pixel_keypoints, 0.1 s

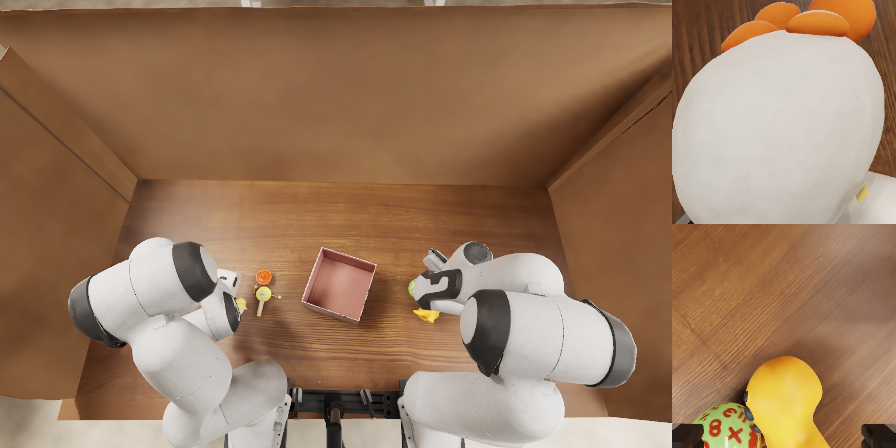R 344 190 1128, 1 42 91, 66 68 -32, 78. L -346 270 1175, 0 42 91, 24 -88 41, 53. Camera 1223, -1 -42 -91

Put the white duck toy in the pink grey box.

R621574500598574500622609500 L382606476396614470392629484
